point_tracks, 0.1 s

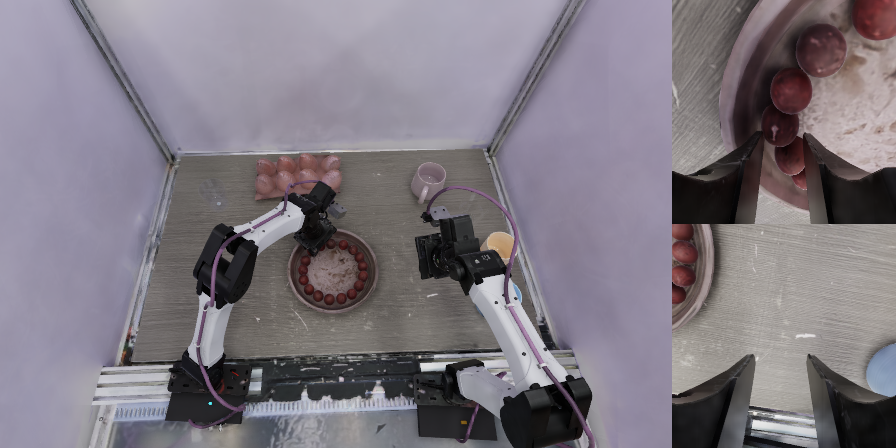R 236 103 900, -12 -5 99, 98 -19 11, 44. L -74 74 1078, 15 35 93, 74 58 -34, 34. Camera 1002, 0 -50 -86
0: (451.3, 274.0, 0.781)
1: (418.0, 267.6, 0.896)
2: (442.3, 262.5, 0.903)
10: (302.0, 235.9, 0.967)
11: (318.0, 253.9, 1.069)
12: (305.2, 243.1, 1.087)

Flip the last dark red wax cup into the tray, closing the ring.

0: (451.3, 274.0, 0.781)
1: (417.8, 267.7, 0.896)
2: (442.5, 262.5, 0.903)
10: (300.4, 226.7, 0.925)
11: (317.5, 245.3, 1.028)
12: (304.5, 234.5, 1.045)
